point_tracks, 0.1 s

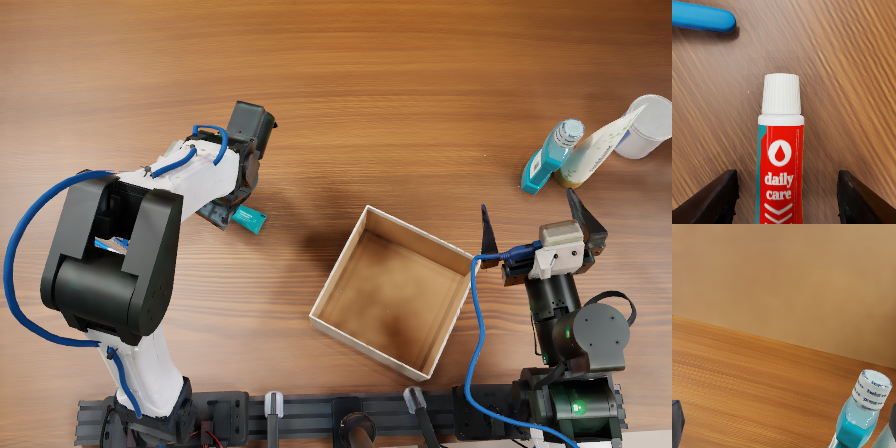R 245 -22 727, -13 -94 32, 97 -19 -15, 101. L -197 -41 935, -36 12 93, 43 -86 27, 52. Camera 890, 0 -31 -95
0: (551.9, 298.6, 0.689)
1: (479.9, 215.5, 0.736)
2: (577.0, 197.0, 0.718)
10: (229.2, 185.7, 0.824)
11: (226.2, 180.5, 0.945)
12: (205.0, 217.6, 0.925)

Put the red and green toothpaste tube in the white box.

0: (554.5, 297.4, 0.684)
1: (482.2, 213.6, 0.731)
2: (580.1, 195.3, 0.713)
10: (229.2, 190.0, 0.826)
11: (225.5, 186.3, 0.946)
12: (205.2, 220.4, 0.927)
